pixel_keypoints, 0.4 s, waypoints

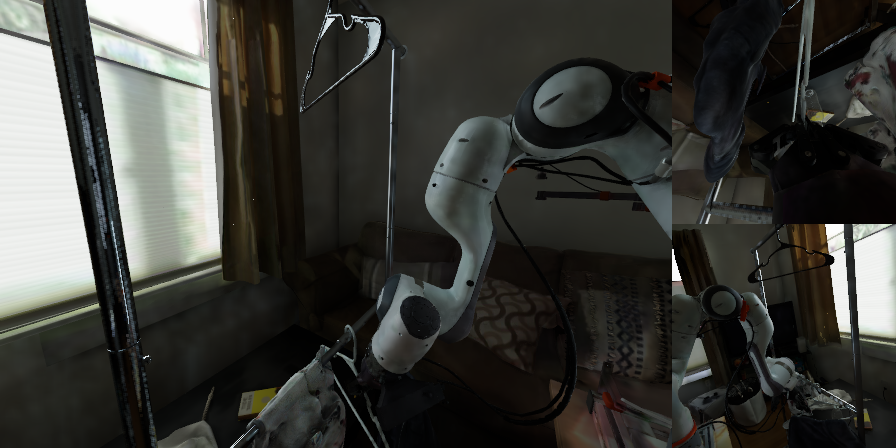R 65 413 622, -21 77 61, -90 8 -42, 7. Camera 802, -1 -98 -18

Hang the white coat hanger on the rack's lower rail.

R542718496536742504518753489
